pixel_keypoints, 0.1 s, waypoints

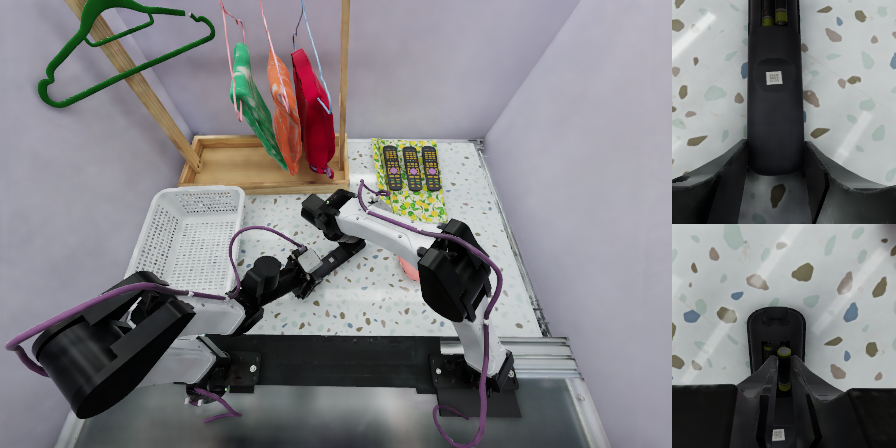R 56 54 720, 44 10 89, 61 69 -38, 9. L -60 139 702, 71 -25 65, 60 71 -38, 47. Camera 703, 0 -47 -88

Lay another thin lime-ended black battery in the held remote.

R498529502513529501517536506 L443599500481577513477568488
